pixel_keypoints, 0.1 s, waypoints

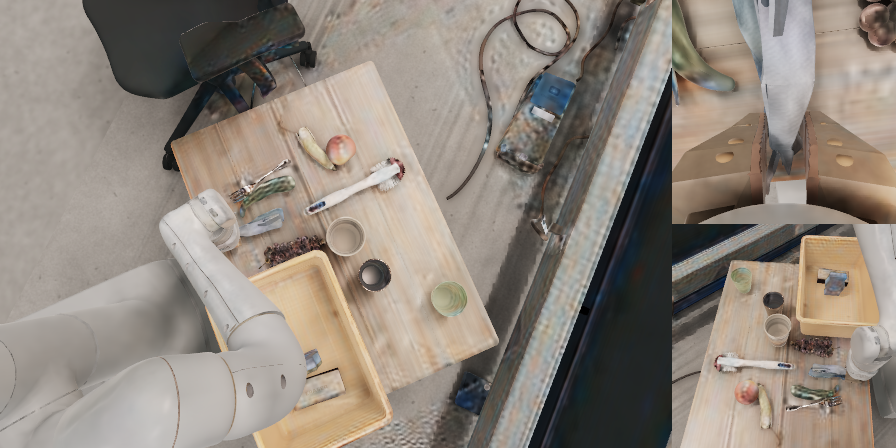R -255 27 1071, -2 12 99, 27 96 -11, 24. Camera 1085, 1 -12 -99

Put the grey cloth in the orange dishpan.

R384510456396512460398523462
